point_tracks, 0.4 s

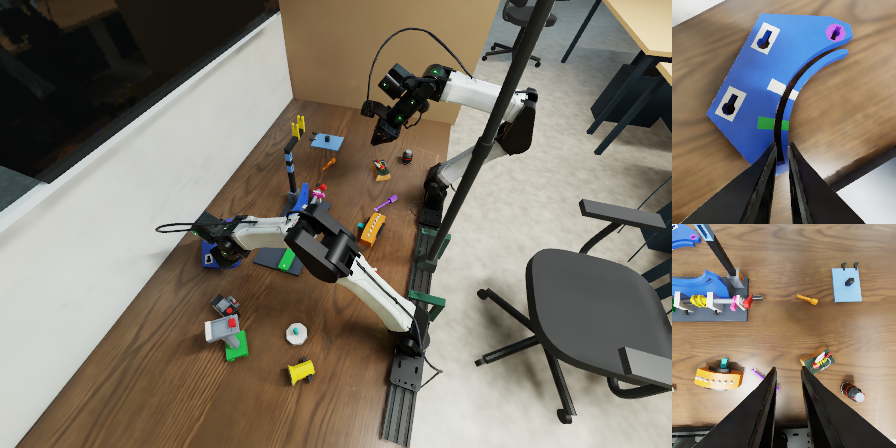R 125 -269 920, -47 37 80, 31 -78 54, 25. L -316 95 883, -33 25 91, 75 -52 41, 13. Camera 782, 0 -62 -79
0: (399.6, 113.7, 0.823)
1: (373.6, 143.9, 0.907)
2: (377.0, 134.9, 0.932)
10: (232.3, 248.2, 0.774)
11: (237.1, 252.0, 0.890)
12: (227.4, 258.2, 0.876)

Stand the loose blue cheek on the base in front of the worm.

0: (399.6, 113.7, 0.823)
1: (373.6, 144.0, 0.907)
2: (377.0, 134.9, 0.932)
10: (232.4, 248.4, 0.787)
11: (236.9, 252.1, 0.903)
12: (227.6, 258.0, 0.890)
